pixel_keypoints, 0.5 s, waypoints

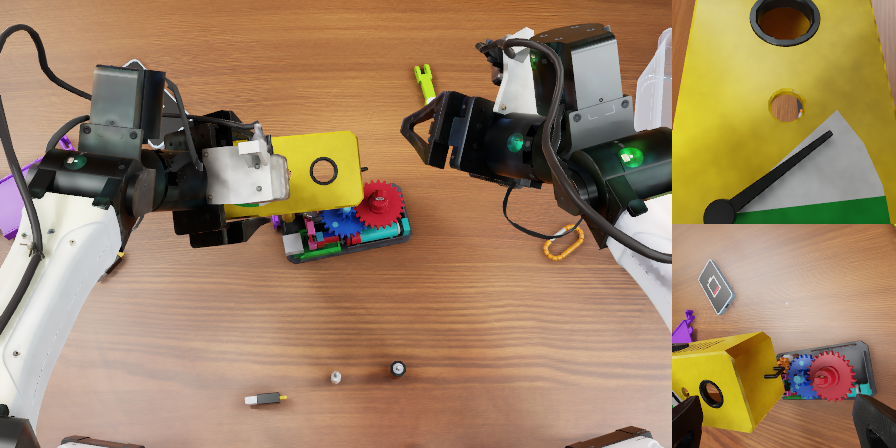R 102 -87 749, -56 -19 80, 79 15 59, 71. L -88 -47 803, 59 -6 80, 12 99 -2, 80. Camera 906, 1 -31 -95

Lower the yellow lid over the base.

R717420507582402489638385493 L387431542477489518467415537
